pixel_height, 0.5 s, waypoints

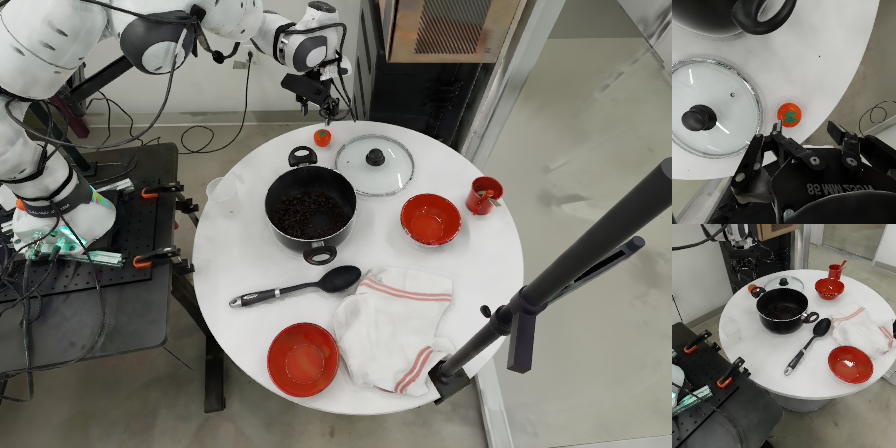R -61 848 919, -9 99 -6, -85 -4 53, 79. Camera 939, 0 85 53, 100 0 0

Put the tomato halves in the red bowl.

R322124077497500497499
